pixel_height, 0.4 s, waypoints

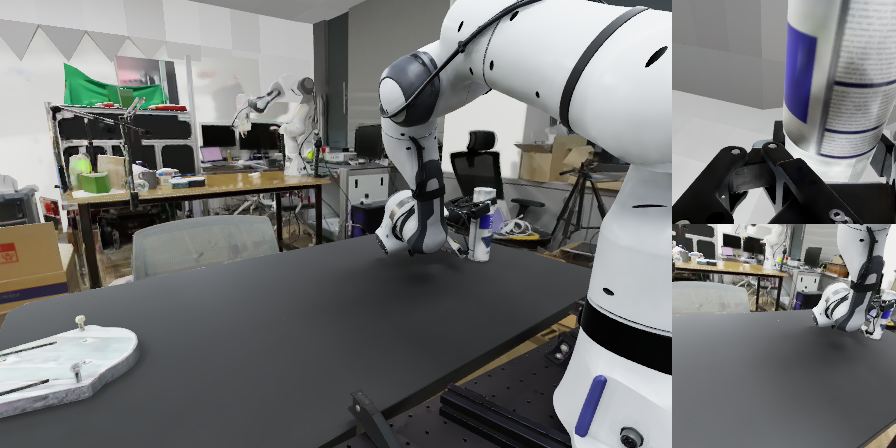R 432 178 1012, 91 -30 28, -29 1 96, 59. Camera 358, 0 24 97, 100 0 0

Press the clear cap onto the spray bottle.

R486202172499500501529
